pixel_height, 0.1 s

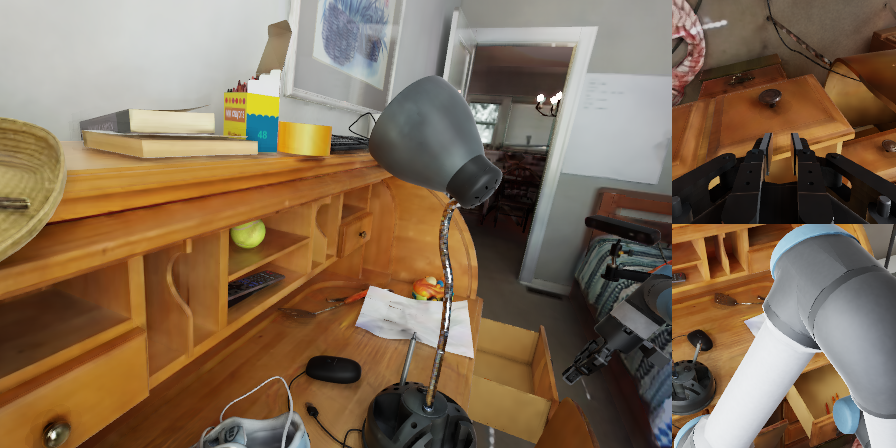R 579 485 704, -48 87 8, -53 -22 -82, 18. Camera 645, 2 26 97, 100 -10 0

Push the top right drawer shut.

R573396118503492531500
